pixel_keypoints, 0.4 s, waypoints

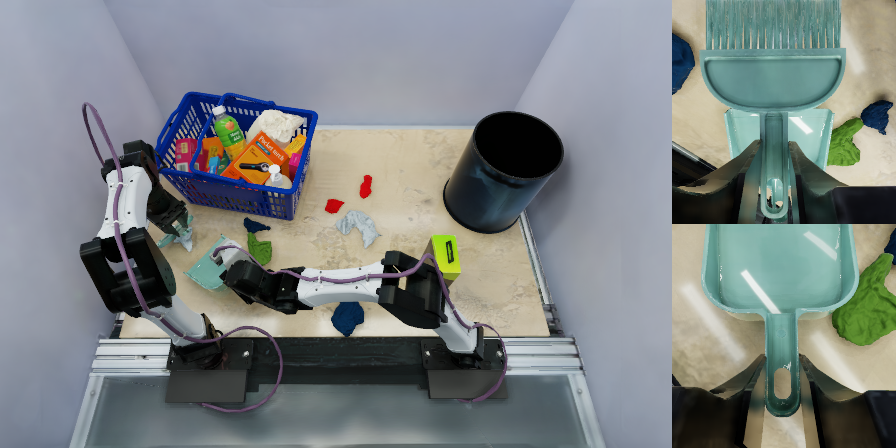R -230 143 935, -64 -14 76, 60 -70 38, 26. L -397 10 944, -14 40 91, 59 -70 40, 21. Camera 978, 1 -48 -88

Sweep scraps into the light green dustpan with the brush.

R426602507398588506402578496 L324464495338490491333499500
